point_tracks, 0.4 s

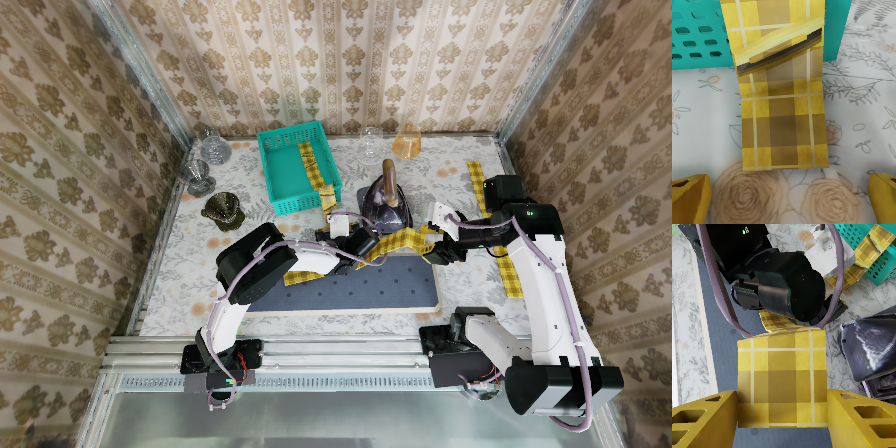R 195 38 694, -70 15 70, 26 -86 45, 44. L -1 15 961, -16 -47 87, 98 -19 8, 76. Camera 852, -3 -50 -87
0: (478.4, 234.0, 0.610)
1: (421.5, 253.8, 0.680)
2: (425.4, 228.5, 0.709)
10: (342.9, 249.9, 0.857)
11: (351.0, 225.9, 0.965)
12: (320.3, 231.9, 0.957)

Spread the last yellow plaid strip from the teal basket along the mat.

0: (501.6, 213.4, 0.523)
1: (430.7, 207.2, 0.592)
2: (434.5, 199.3, 0.600)
10: (343.0, 250.0, 0.857)
11: (351.3, 226.7, 0.967)
12: (320.7, 232.6, 0.959)
